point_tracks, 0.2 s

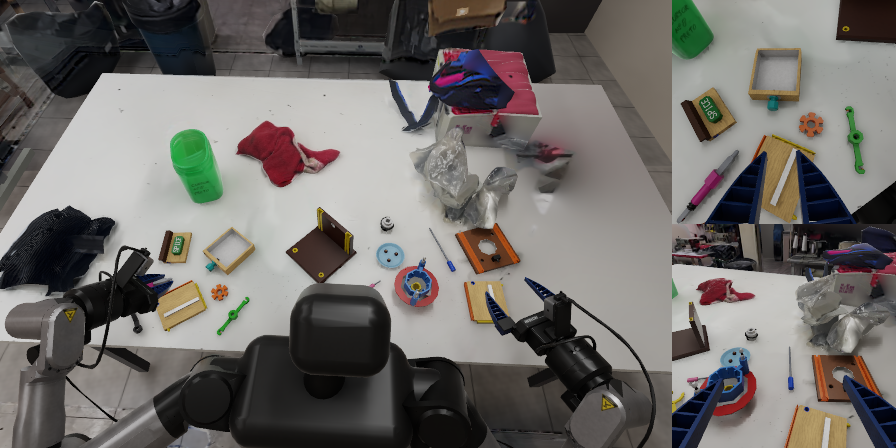R 400 154 870, -32 -61 72, 94 -28 19, 102. L -427 143 933, 34 -12 93, 83 50 -24, 25. Camera 1051, 0 -55 -83
0: (546.8, 333.5, 0.784)
1: (486.1, 299.1, 0.859)
2: (531.4, 282.7, 0.882)
10: (121.9, 296.1, 0.821)
11: (170.6, 286.5, 0.928)
12: (157.5, 277.0, 0.939)

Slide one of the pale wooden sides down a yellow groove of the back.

10: (123.8, 295.4, 0.831)
11: (171.0, 289.8, 0.939)
12: (158.6, 279.8, 0.950)
